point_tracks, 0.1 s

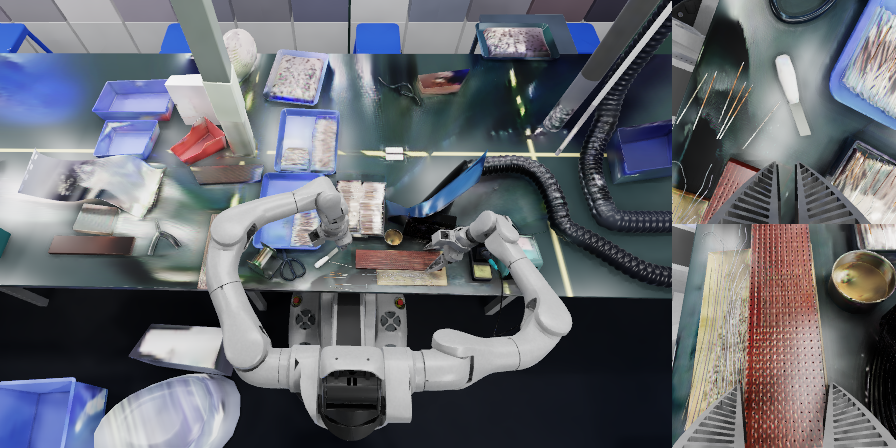R 348 135 1463, -41 41 82, 4 -89 46, 76. L 21 79 1412, 11 36 93, -41 -83 37, 14. Camera 1393, -2 -46 -89
0: (448.3, 248.4, 1.365)
1: (428.7, 271.5, 1.441)
2: (426.9, 248.0, 1.485)
10: (338.3, 234.4, 1.301)
11: (339.8, 241.5, 1.419)
12: (343.7, 249.5, 1.406)

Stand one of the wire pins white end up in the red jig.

0: (448.3, 248.3, 1.365)
1: (428.7, 271.0, 1.442)
2: (427.0, 248.4, 1.484)
10: (346.1, 241.6, 1.298)
11: (346.6, 249.3, 1.414)
12: (349.0, 257.8, 1.400)
